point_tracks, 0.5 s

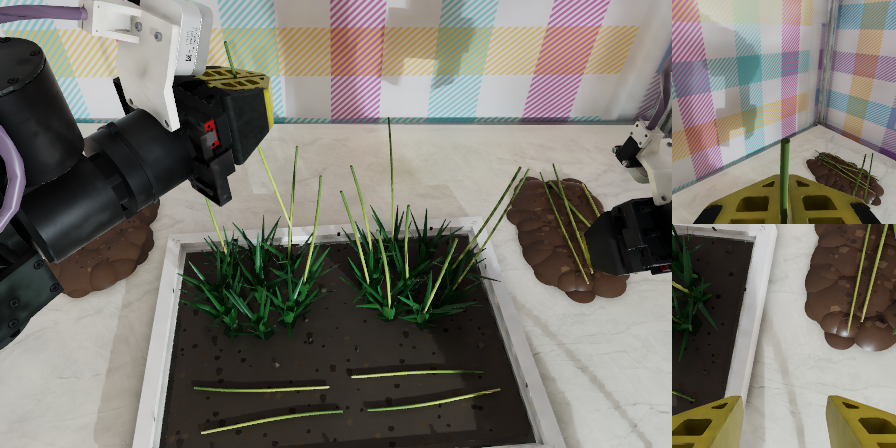R 287 27 558, -24 25 94, 96 -9 27, 38. L -61 -106 421, 66 -56 50, 75 46 -47, 2. Camera 585, 0 -68 -73
0: (719.5, 220.5, 0.445)
1: (590.4, 253.5, 0.550)
2: (636.7, 247.7, 0.566)
10: (126.7, 167.1, 0.361)
11: (267.7, 93.3, 0.416)
12: (248.5, 83.6, 0.426)

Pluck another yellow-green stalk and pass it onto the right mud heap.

0: (729.1, 357.5, 0.325)
1: (529.7, 330.6, 0.410)
2: (576.1, 300.9, 0.440)
10: (236.2, 313.6, 0.341)
11: (397.3, 259.1, 0.387)
12: (381.1, 254.2, 0.404)
